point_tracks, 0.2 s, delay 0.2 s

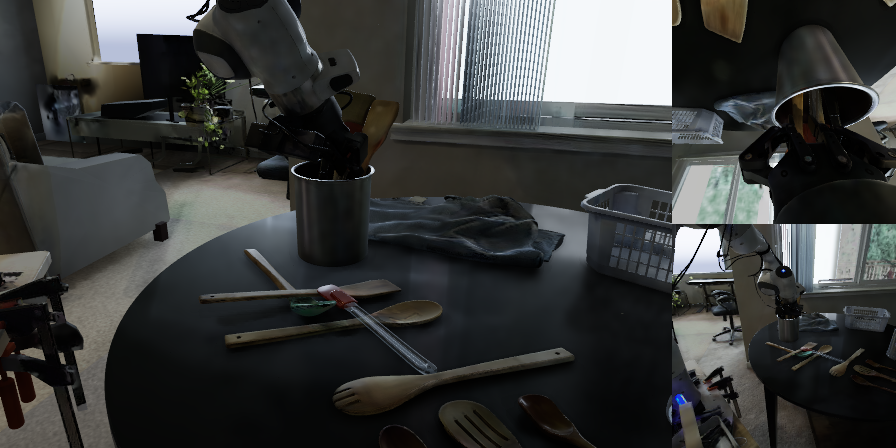R 23 -93 891, 40 57 72, -77 -22 60, 31. Camera 373, 0 -94 -34
0: (319.8, 120.2, 0.804)
1: (361.1, 172.1, 0.875)
2: (337.7, 167.5, 0.906)

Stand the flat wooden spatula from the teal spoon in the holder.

0: (317.5, 116.2, 0.797)
1: (358.8, 169.0, 0.869)
2: (335.7, 164.4, 0.899)
